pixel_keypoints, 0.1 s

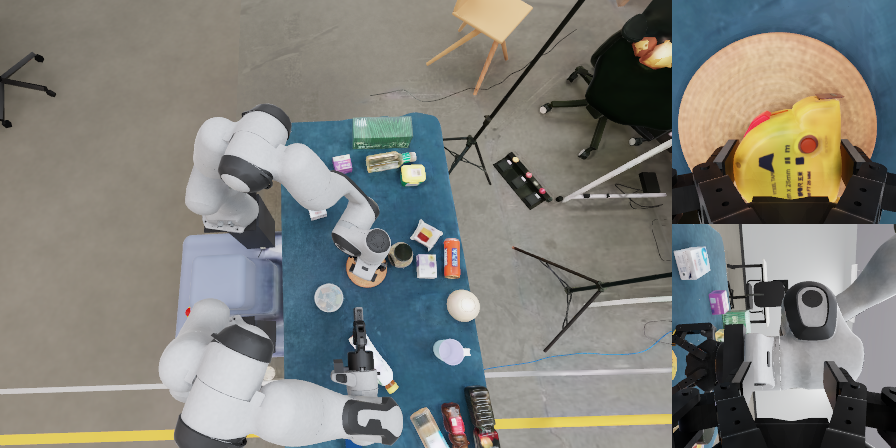R 66 265 978, -4 -96 28, 3 -28 -96, 51. L 113 148 1235, -2 31 95, -91 -40 11, 67. Camera 1258, 0 -29 -96

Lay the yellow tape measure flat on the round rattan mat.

R524696499521632495522631503 L535551511526556509538564513
